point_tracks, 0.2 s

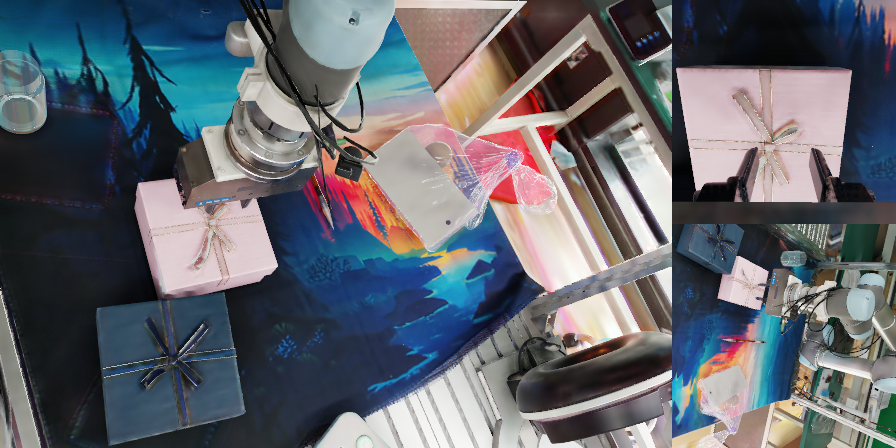R -138 -25 719, -39 39 83, 86 -18 48, 39. Camera 761, 39 -39 -83
0: (252.8, 158.3, 0.619)
1: (205.4, 207.9, 0.705)
2: (249.3, 200.5, 0.733)

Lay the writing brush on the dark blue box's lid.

0: (276.3, 134.7, 0.618)
1: (225.5, 188.4, 0.703)
2: (269.2, 181.1, 0.732)
